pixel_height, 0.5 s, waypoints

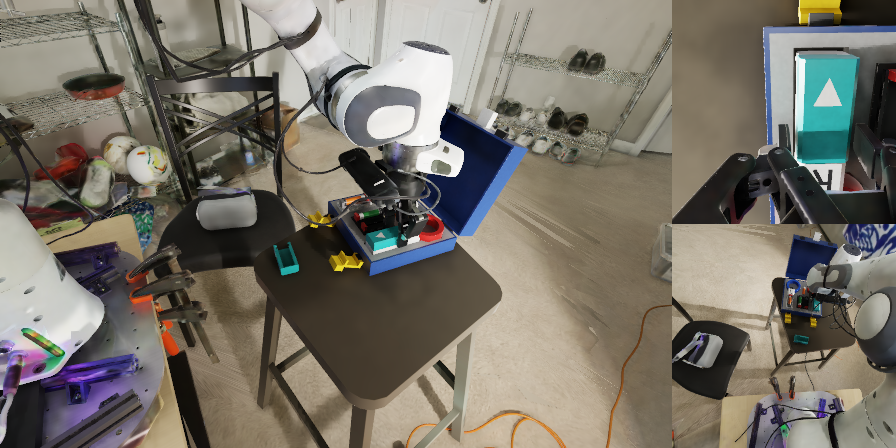R 133 445 509, 2 100 1, -38 0 92, 50. Camera 441, 2 64 77, 100 -3 0

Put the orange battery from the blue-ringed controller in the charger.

R393217033500500500499
